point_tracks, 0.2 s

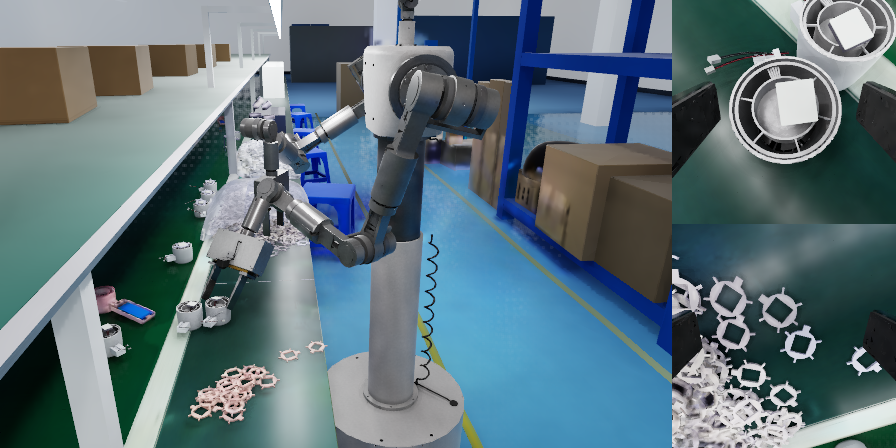R -203 9 1614, -1 94 34, -31 32 -89, 94. L -295 189 1246, -36 90 -23, -82 -19 53, 80. Base. Camera 663, 0 -94 -34
0: (272.5, 191.3, 1.573)
1: (281.0, 221.3, 1.664)
2: (266.0, 232.7, 1.563)
10: (237.8, 255.6, 1.274)
11: (204.8, 294.1, 1.272)
12: (232.5, 304.9, 1.219)
base: (0.000, 0.000, 0.000)

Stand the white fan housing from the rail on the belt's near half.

0: (272.5, 191.3, 1.573)
1: (280.9, 221.3, 1.665)
2: (266.0, 232.7, 1.563)
10: (237.6, 258.9, 1.278)
11: (204.8, 297.4, 1.275)
12: (232.2, 308.2, 1.223)
